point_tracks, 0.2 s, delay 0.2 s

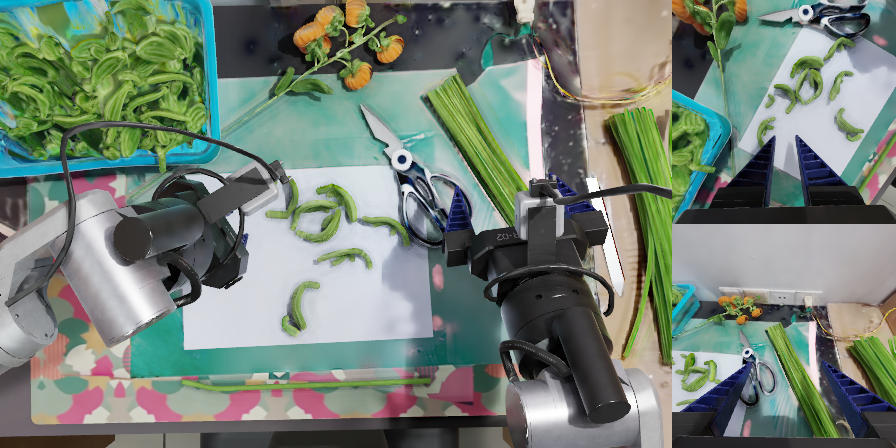R 187 -41 924, -12 -77 63, 99 -14 2, 103. L -116 1 965, 31 -14 94, 55 83 -6, 31. Camera 1020, 0 -5 -100
0: (535.8, 274.4, 0.849)
1: (450.8, 194.9, 0.923)
2: (561.0, 178.9, 0.925)
10: (185.3, 241.3, 0.852)
11: (247.6, 243.1, 0.963)
12: (223.6, 206.3, 0.966)

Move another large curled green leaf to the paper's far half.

10: (222.4, 283.5, 0.849)
11: (277.2, 271.8, 0.962)
12: (243.4, 242.2, 0.965)
